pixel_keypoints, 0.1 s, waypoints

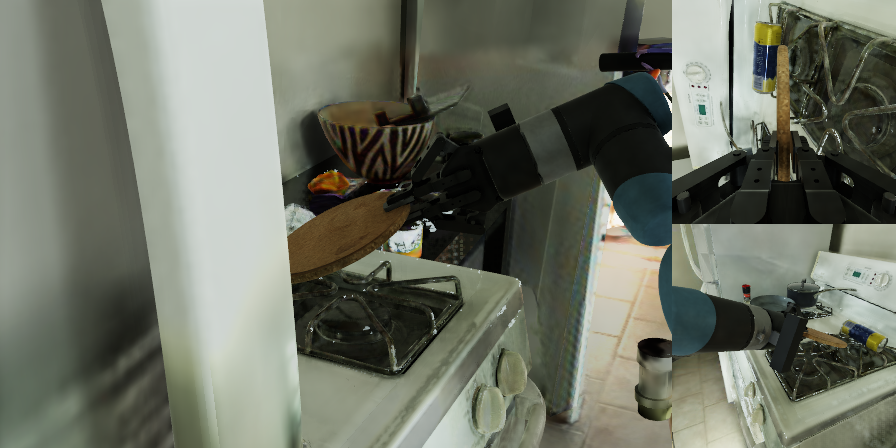R 78 -18 967, -90 39 21, 43 85 29, 10. Camera 467, 0 -94 -35

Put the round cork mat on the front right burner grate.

R663422501563473505571495501
